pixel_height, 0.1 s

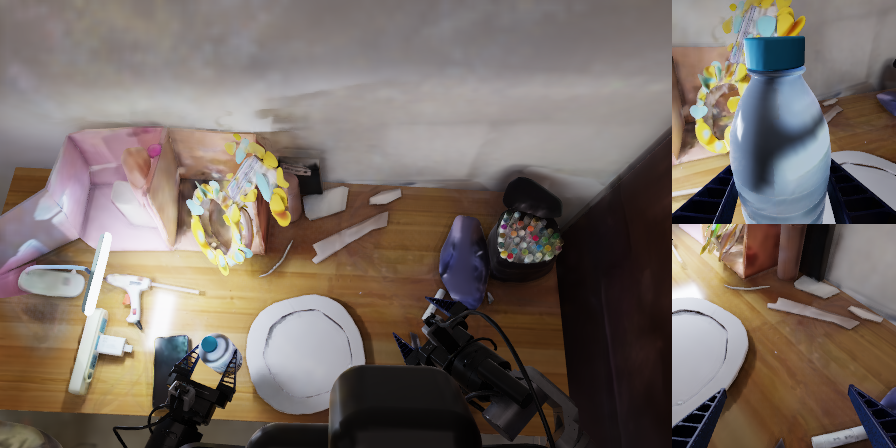R 184 1152 258, -58 49 65, 68 -13 72, 102. L -210 1122 190, 36 5 93, 93 0 -36, 62. Camera 1311, 2 93 38, 100 -2 0

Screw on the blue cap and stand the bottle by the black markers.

R396303194504465483488 L254342186501520499459
